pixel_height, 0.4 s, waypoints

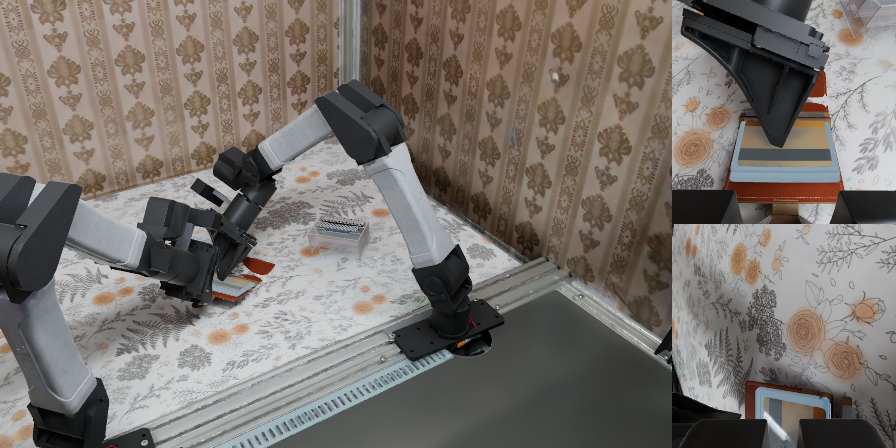R -210 731 939, -57 66 -49, 27 71 65, 0. L -237 729 865, 28 69 67, 93 -1 -38, 17. Camera 762, 0 55 84, 100 0 0

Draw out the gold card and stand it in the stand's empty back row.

R223275031500500500500 L202299033500498502483
